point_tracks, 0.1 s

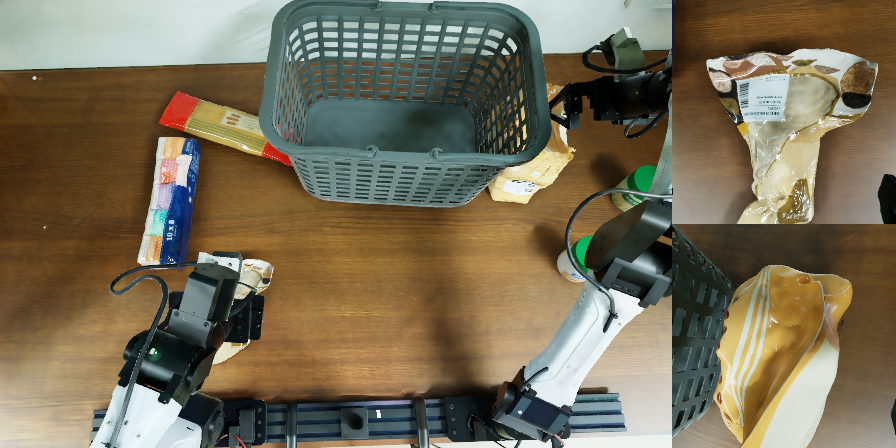R 416 -196 819, -31 -11 94, 95 -12 30, 119. L -183 129 787, 1 -14 99, 100 3 0, 101. Camera 894, -1 -36 -93
0: (642.7, 100.3, 0.706)
1: (545.5, 111.8, 0.798)
2: (609.7, 108.4, 0.840)
10: (204.8, 328.1, 0.669)
11: (261.8, 303.6, 0.787)
12: (188.5, 301.2, 0.788)

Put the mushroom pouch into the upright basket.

0: (639.8, 98.3, 0.709)
1: (543.1, 109.9, 0.801)
2: (606.9, 107.3, 0.843)
10: (205.1, 325.3, 0.662)
11: (263.1, 299.8, 0.779)
12: (189.9, 297.7, 0.781)
